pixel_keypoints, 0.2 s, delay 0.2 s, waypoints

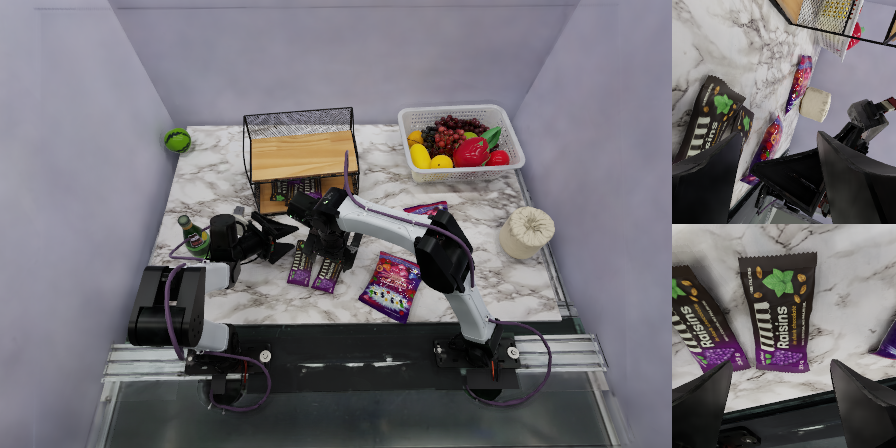R -15 98 971, 6 37 93, 95 28 -17, 80. L -123 34 988, 65 -36 67, 23 -74 -63, 62. Camera 954, 0 -51 -86

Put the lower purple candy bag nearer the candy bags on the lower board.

R491536505475548505513566504 L418552502459509494453544500
